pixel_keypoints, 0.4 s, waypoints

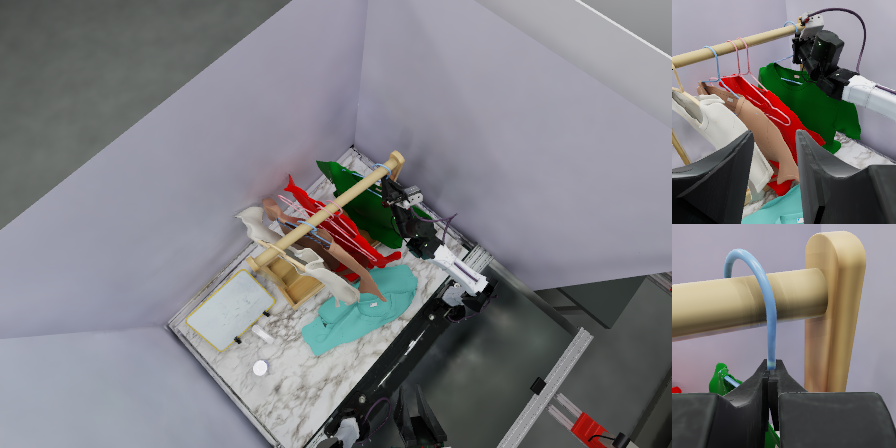R 151 -146 1042, -36 -93 -7, 92 -37 14, 4. L 174 386 773, -7 -100 2, 99 -6 12, 35. Camera 1478, 0 -27 -96

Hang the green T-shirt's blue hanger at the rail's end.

R559485507544433504548431503 L578827499586747500563751500
